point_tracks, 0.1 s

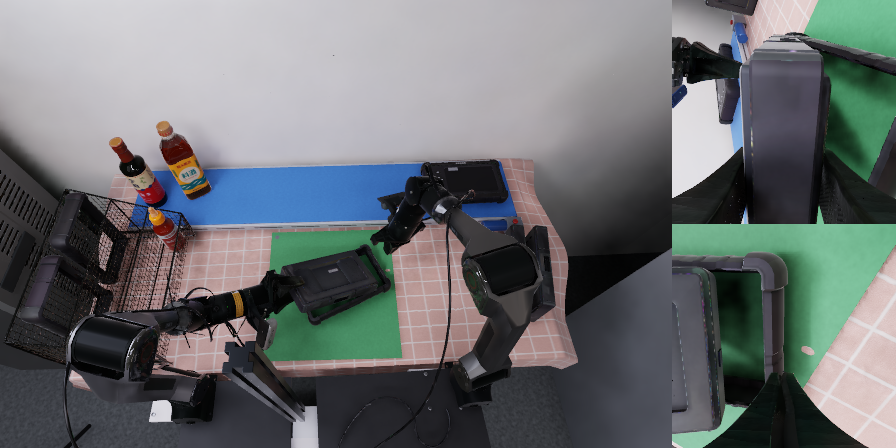R 129 60 970, -22 60 77, 87 -24 43, 0. L -90 146 899, 83 -17 53, -24 75 62, 35. Camera 965, -2 -51 -86
0: (405.7, 218.6, 0.878)
1: (385.0, 249.3, 0.966)
2: (391.6, 247.2, 0.975)
10: (246.2, 302.3, 0.835)
11: (294.3, 295.8, 0.916)
12: (298.7, 280.1, 0.882)

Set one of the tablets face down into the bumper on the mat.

0: (405.7, 218.6, 0.878)
1: (385.0, 249.3, 0.966)
2: (391.6, 247.1, 0.975)
10: (245.6, 300.4, 0.838)
11: (295.2, 288.6, 0.906)
12: (296.7, 283.1, 0.894)
